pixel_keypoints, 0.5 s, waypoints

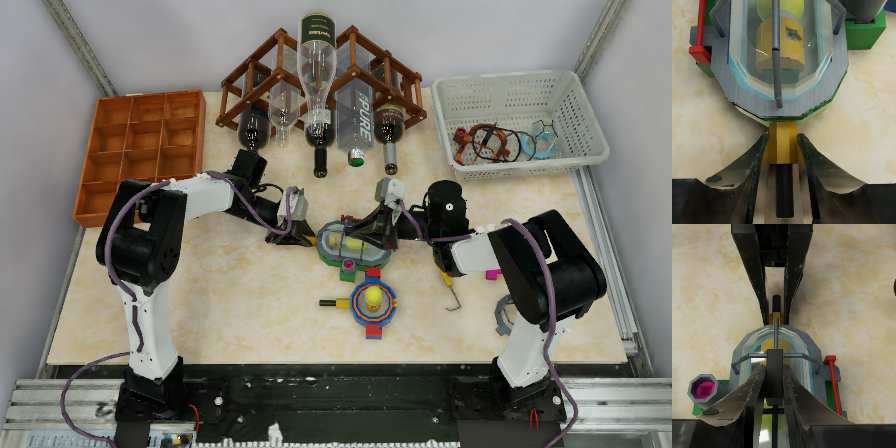R 40 11 979, -96 -9 26, 20 -87 46, 12. L -57 30 1053, 89 35 28, -20 87 -45, 20. Camera 957, -4 -48 -87

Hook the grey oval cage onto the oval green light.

R582514487518522483523489492 L422491501472528507474516498
